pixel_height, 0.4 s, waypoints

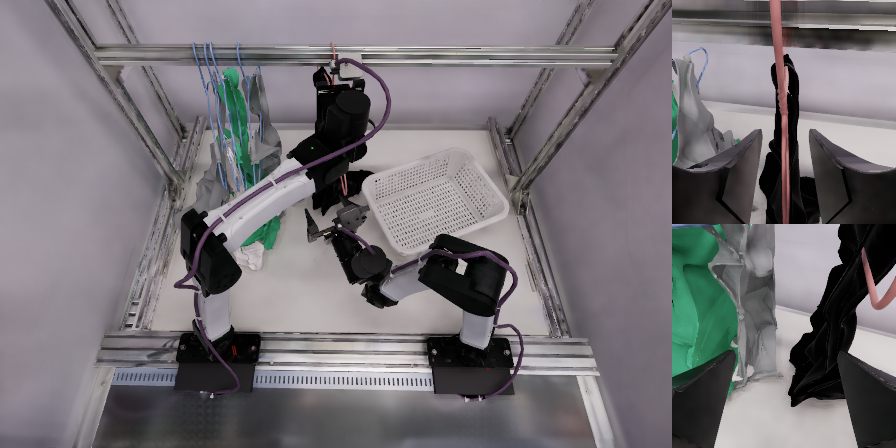R -35 734 471, -40 -28 87, 91 -1 42, 88. L -13 550 628, -17 4 98, 98 6 17, 41. Camera 957, -1 87 50, 100 1 0

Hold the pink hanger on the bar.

R325206223500500500500 L331088419504500495499
